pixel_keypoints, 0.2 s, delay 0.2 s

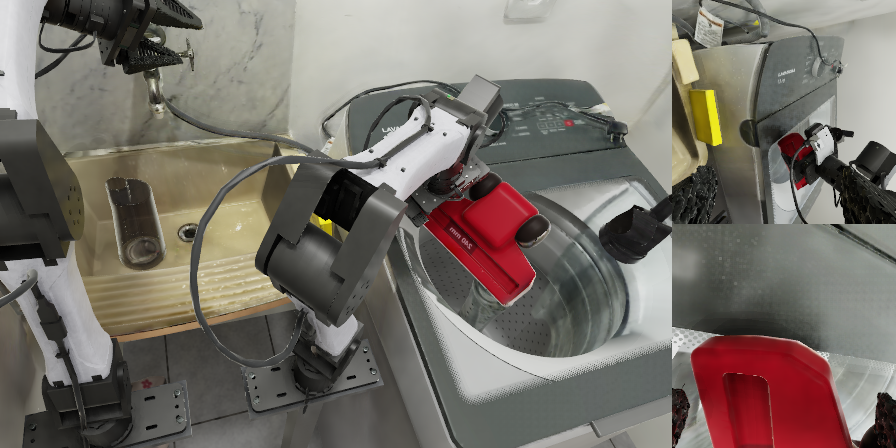R 168 -42 782, 15 31 94, 80 -59 7, 94. L -202 -243 623, 70 3 71, 63 -49 -60, 63. Camera 1253, 14 -63 -77

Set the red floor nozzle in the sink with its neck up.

R602429527570505521624443524 L250177500361193502336257498
